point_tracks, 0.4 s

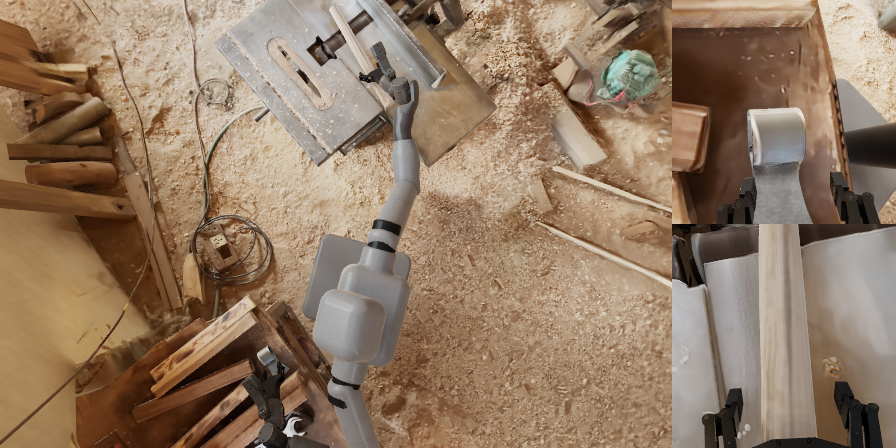R 132 -602 1535, -36 -58 73, 87 -50 4, 71. L -227 514 1391, -16 -50 85, 81 -56 -17, 58. Camera 1514, 0 -7 -100
0: (383.7, 79.4, 1.447)
1: (359.8, 75.7, 1.534)
2: (380.0, 64.4, 1.537)
10: (272.7, 398.8, 1.289)
11: (280.5, 363.7, 1.385)
12: (263.2, 374.5, 1.398)

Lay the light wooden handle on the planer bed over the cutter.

0: (383.2, 80.2, 1.454)
1: (359.3, 76.5, 1.540)
2: (379.6, 65.1, 1.544)
10: (272.7, 398.7, 1.289)
11: (280.6, 363.6, 1.385)
12: (263.3, 374.5, 1.398)
